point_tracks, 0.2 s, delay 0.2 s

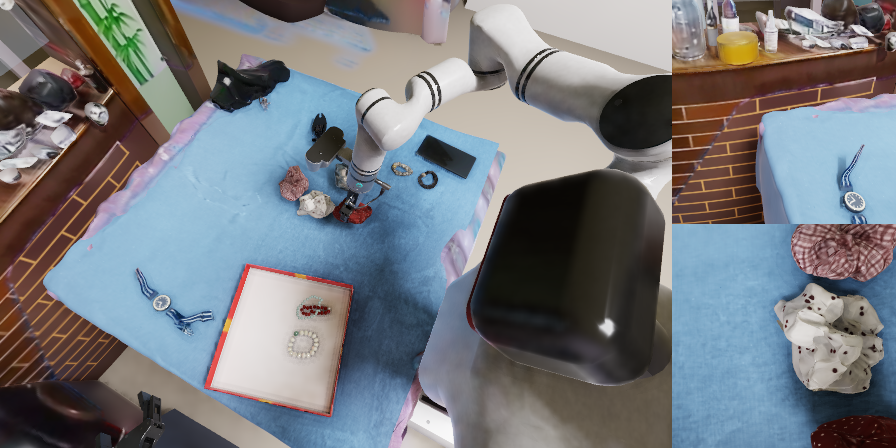R 35 -30 762, -10 41 90, 54 -74 40, 34. L -303 285 447, -62 -27 74, 66 -69 29, 64. Camera 756, 0 -40 -92
0: (358.6, 185.9, 0.654)
1: (344.5, 219.7, 0.751)
2: (356.0, 203.7, 0.773)
10: (137.2, 500.1, 0.358)
11: (149.6, 397.4, 0.459)
12: (99.3, 449.2, 0.434)

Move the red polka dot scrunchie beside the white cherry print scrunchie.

0: (358.0, 189.4, 0.667)
1: (345.0, 221.2, 0.767)
2: (354.9, 207.5, 0.785)
